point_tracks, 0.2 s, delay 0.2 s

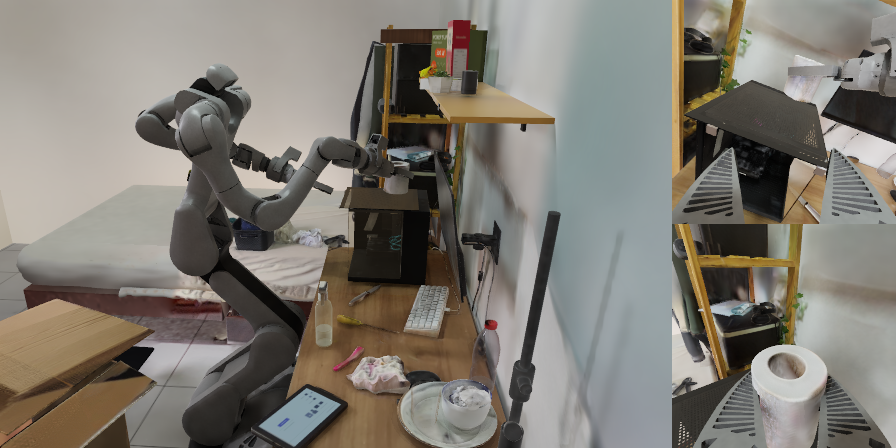R 227 -180 1845, 59 11 80, 77 22 -60, 87. L -22 -122 1891, 93 38 4, 4 2 -100, 119. Camera 862, 0 -94 -34
0: (382.0, 166.8, 1.750)
1: (387.1, 171.2, 1.877)
2: (412.4, 176.0, 1.813)
10: (299.5, 178.2, 1.886)
11: (330.5, 189.7, 1.821)
12: (329.5, 191.5, 1.960)

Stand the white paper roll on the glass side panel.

0: (384.6, 161.8, 1.807)
1: (390.0, 166.3, 1.933)
2: (413.4, 170.5, 1.872)
